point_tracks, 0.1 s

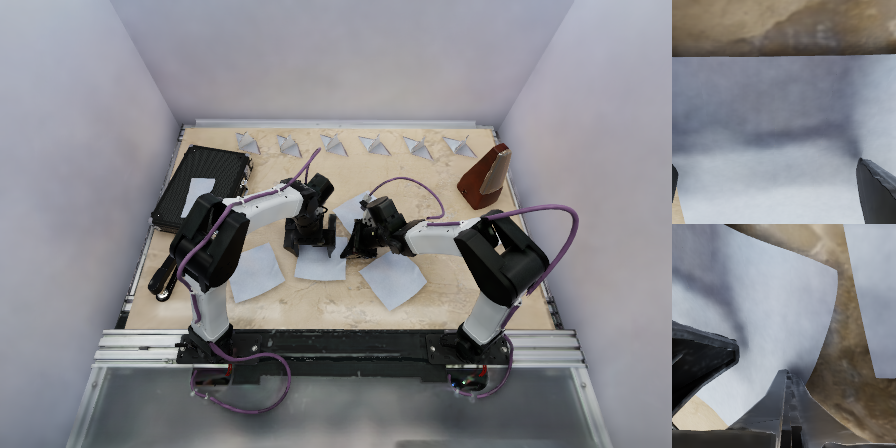R 24 85 910, -66 15 74, 74 27 61, 0. L -66 79 911, 9 46 88, 99 0 -10, 87. Camera 856, 0 -48 -88
0: (376.2, 250.0, 0.822)
1: (341.8, 253.2, 0.904)
2: (346.9, 254.7, 0.916)
10: (305.2, 233.2, 0.806)
11: (331.2, 251.8, 0.906)
12: (294.2, 251.6, 0.917)

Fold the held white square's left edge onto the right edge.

0: (377.5, 252.9, 0.824)
1: (344.2, 257.3, 0.909)
2: (349.4, 258.8, 0.920)
10: (305.9, 231.2, 0.803)
11: (338.0, 248.6, 0.893)
12: (301.8, 251.1, 0.918)
